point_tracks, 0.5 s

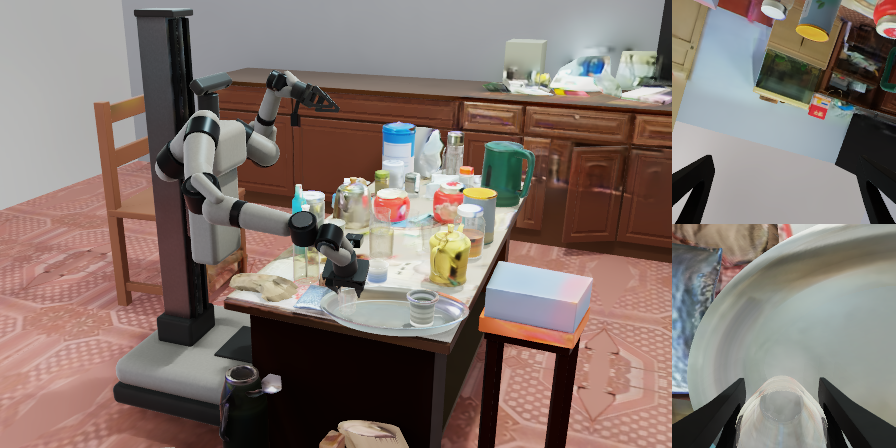R 32 164 1648, 11 68 72, 97 10 -23, 46. L -10 -362 2104, 88 44 -17, 20 -2 98, 89. Camera 786, 0 -94 -34
0: (344.4, 259.9, 1.562)
1: (336.0, 290.3, 1.656)
2: (362.5, 293.5, 1.641)
10: (299.0, 91.0, 2.125)
11: (336.3, 109.4, 2.157)
12: (329.0, 104.3, 2.051)

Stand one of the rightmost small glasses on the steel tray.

0: (344.7, 266.7, 1.566)
1: (332.8, 296.3, 1.663)
2: (367.1, 300.1, 1.643)
